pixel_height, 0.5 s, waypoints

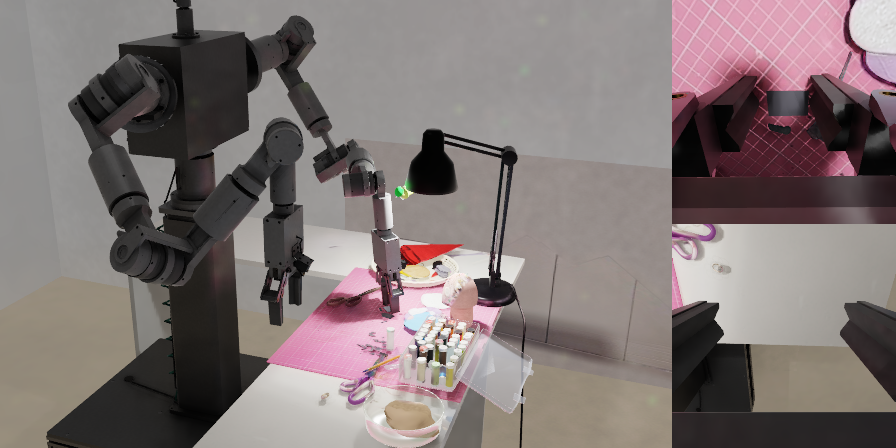R -94 660 1316, 0 100 0, -34 0 -94, 74. L 146 908 1865, 10 99 3, 35 -1 -94, 37. Camera 922, 0 34 94, 100 0 0

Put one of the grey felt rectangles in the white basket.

R286313262 L391303016500499500485
